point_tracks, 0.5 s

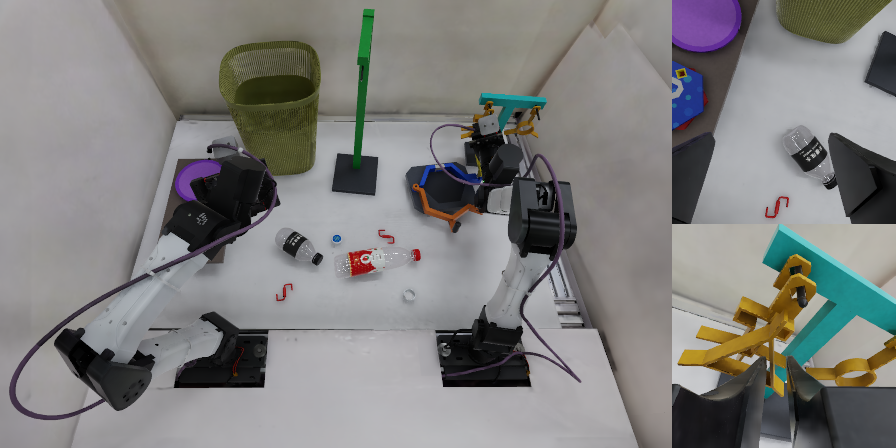R 421 -256 1050, 5 -90 43, 86 -18 -48, 17. L -198 -60 818, -19 -45 87, 95 -31 4, 90. Camera 943, 0 -50 -87
0: (494.6, 167.7, 0.998)
1: (481.8, 133.2, 1.059)
2: (496.0, 129.2, 1.041)
10: (242.4, 221.0, 0.713)
11: (268.3, 188.3, 0.820)
12: (219.2, 204.1, 0.815)

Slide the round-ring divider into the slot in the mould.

0: (496.2, 179.2, 0.984)
1: (482.9, 143.8, 1.045)
2: (497.6, 139.8, 1.027)
10: (242.4, 220.9, 0.713)
11: (268.4, 188.2, 0.820)
12: (219.2, 204.0, 0.815)
